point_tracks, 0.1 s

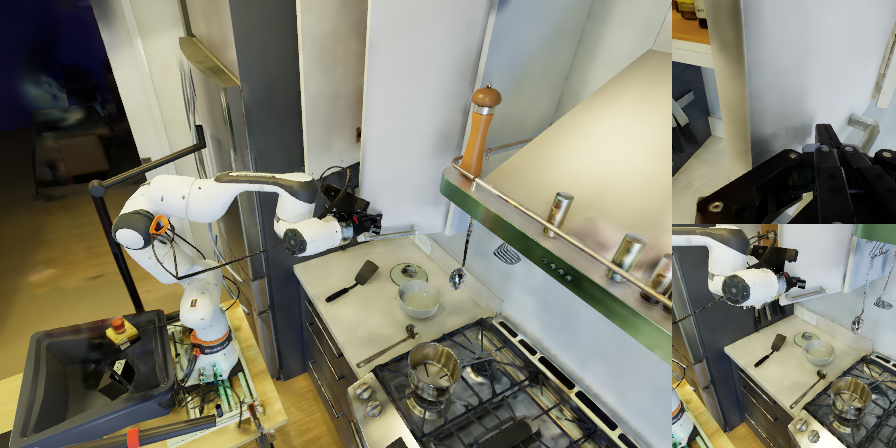R 128 -19 1194, 67 -18 72, 72 40 -57, 0. Camera 1290, 0 -81 -59
0: (353.0, 224.9, 1.107)
1: (375.8, 216.3, 1.199)
2: (381.1, 218.9, 1.188)

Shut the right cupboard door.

0: (346.0, 216.6, 1.149)
1: (368.1, 207.9, 1.241)
2: (373.1, 210.3, 1.230)
